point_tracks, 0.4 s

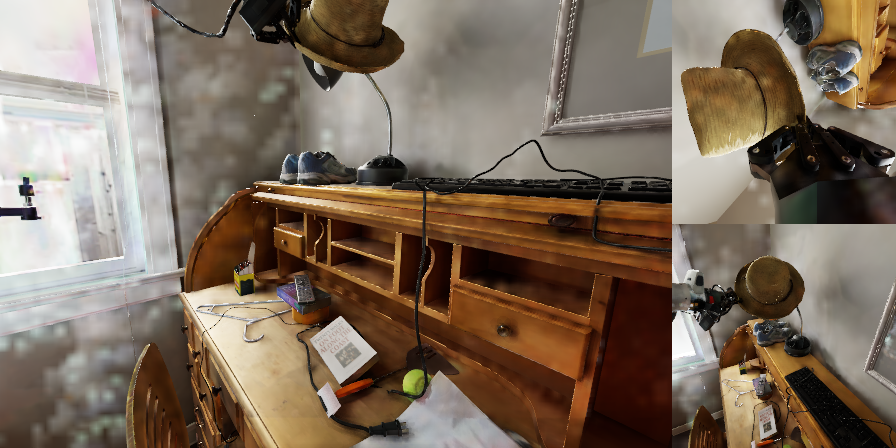R -98 -422 628, 36 10 93, -75 63 22, 5. Camera 458, 1 -98 -18
0: (261.2, -6.0, 0.516)
1: (297.1, 35.8, 0.625)
2: (289.5, 44.1, 0.631)

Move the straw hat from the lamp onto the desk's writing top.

0: (259.4, -9.2, 0.516)
1: (294.5, 33.1, 0.625)
2: (288.3, 39.9, 0.630)
